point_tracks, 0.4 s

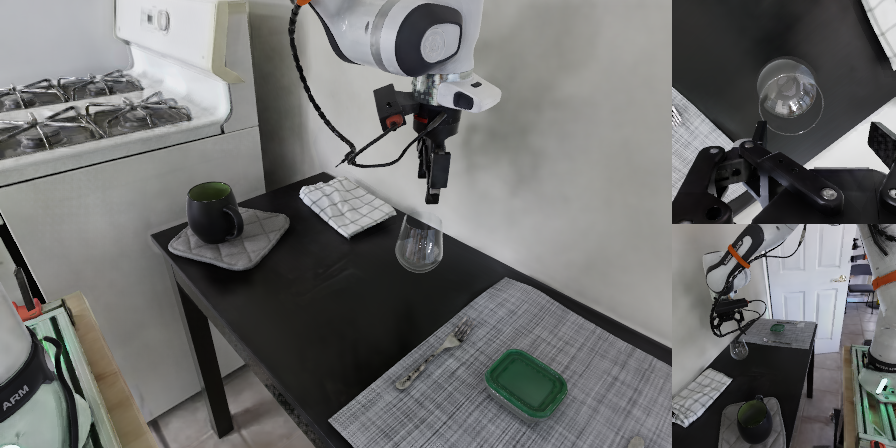R 165 -61 741, 1 82 57, 1 -57 82, 83. Camera 507, 0 -84 -54
0: (435.4, 127.2, 0.672)
1: (432.2, 205.6, 0.699)
2: (422.6, 176.8, 0.783)

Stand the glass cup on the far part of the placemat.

0: (436.2, 130.0, 0.668)
1: (432.0, 209.4, 0.688)
2: (422.8, 181.9, 0.776)
